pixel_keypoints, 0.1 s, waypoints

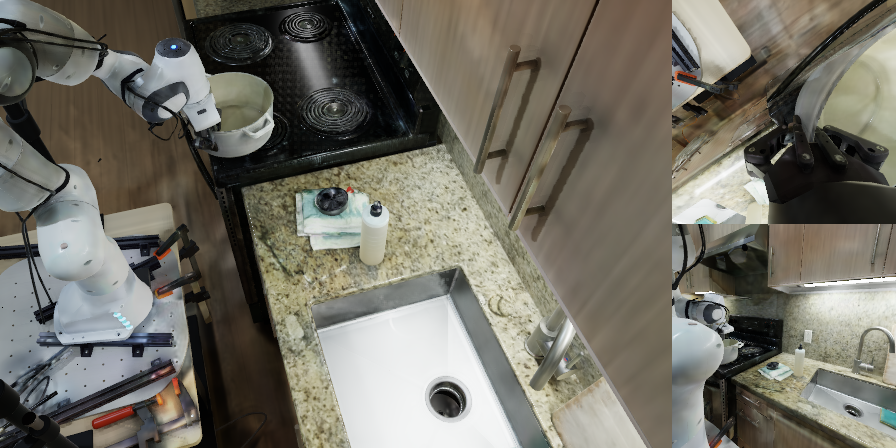R -319 -205 1423, 4 47 88, 29 -85 44, 7. Camera 1149, 0 -60 -80

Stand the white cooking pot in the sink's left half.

R362312470374363474377354472
